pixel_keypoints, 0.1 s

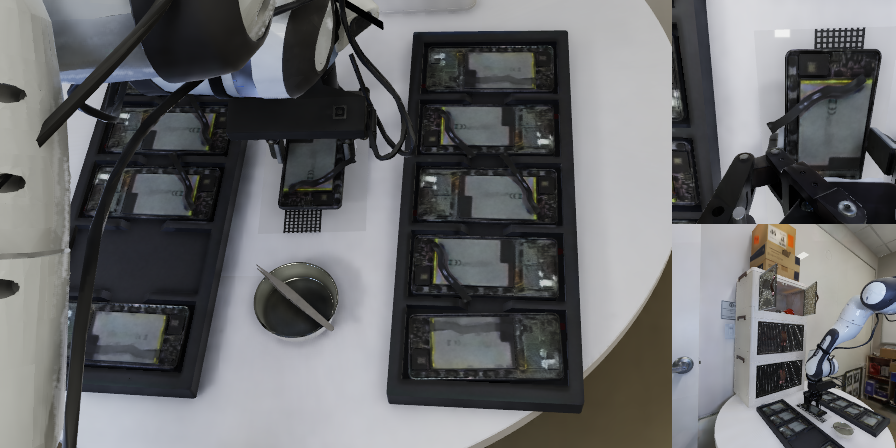R -24 -79 1062, 11 56 82, -99 0 13, 71. Camera 864, -12 -54 -83

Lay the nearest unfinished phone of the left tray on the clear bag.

R463290515507392516449395514
